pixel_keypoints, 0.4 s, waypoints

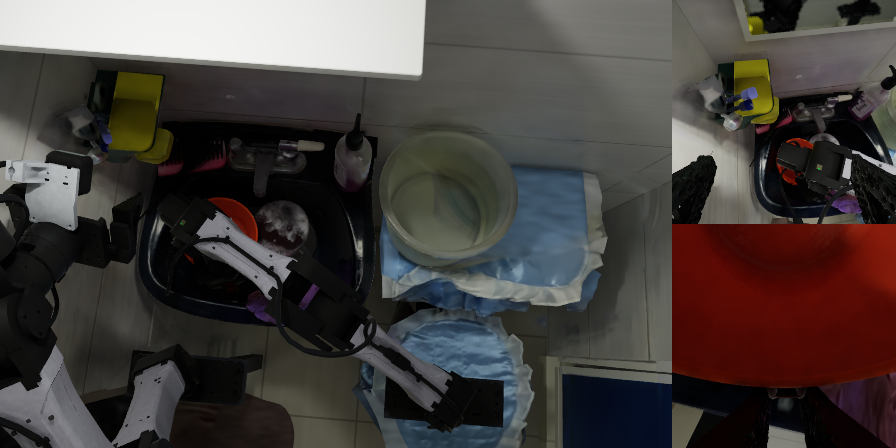R -205 112 1059, -2 51 86, 96 -22 16, 22. L -289 -36 670, 17 -59 79, 98 22 -5, 94. Camera 1139, 0 -21 -98

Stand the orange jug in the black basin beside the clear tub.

R385537508387582508398578506 L208548500
